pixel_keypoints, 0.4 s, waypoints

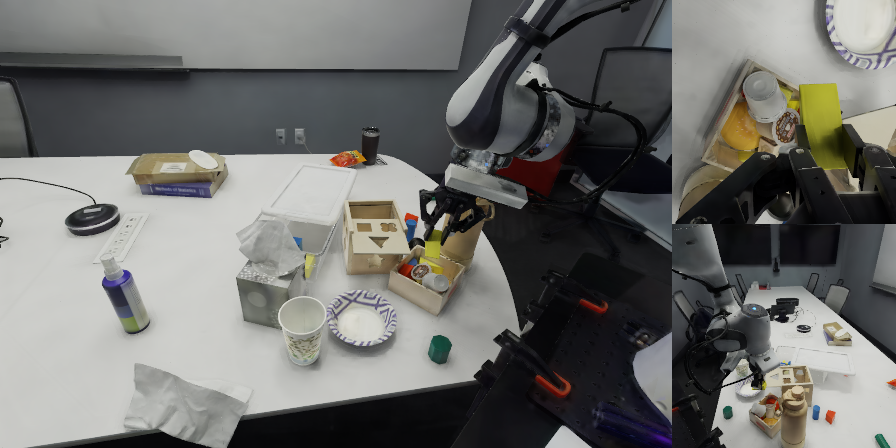R 207 26 719, -26 82 51, -96 -29 -2, 30. Camera 609, 3 -82 -57

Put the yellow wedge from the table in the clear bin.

R522412558519489553510487557
